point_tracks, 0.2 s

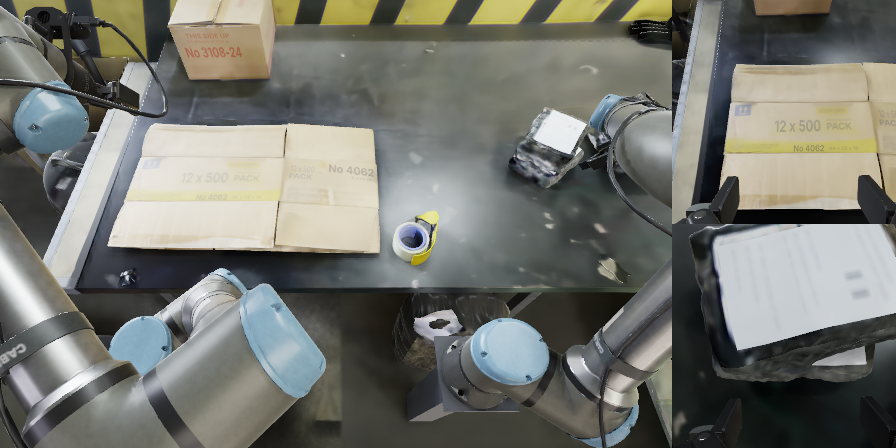R 695 -181 1067, -27 20 94, 75 -57 33, 87. L -413 -209 719, 0 3 100, 100 0 0, 88. Camera 940, -1 -52 -86
0: (632.9, 140.6, 0.954)
1: (579.0, 168.3, 1.049)
2: (599.9, 148.2, 1.085)
10: (67.3, 85.7, 0.600)
11: (141.3, 111.1, 0.719)
12: (83.2, 110.9, 0.720)

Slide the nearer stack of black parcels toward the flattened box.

0: (627.7, 146.6, 0.971)
1: (574.8, 172.9, 1.066)
2: (595.9, 153.1, 1.102)
10: (101.4, 87.4, 0.623)
11: (170.0, 113.0, 0.740)
12: (115.3, 109.7, 0.745)
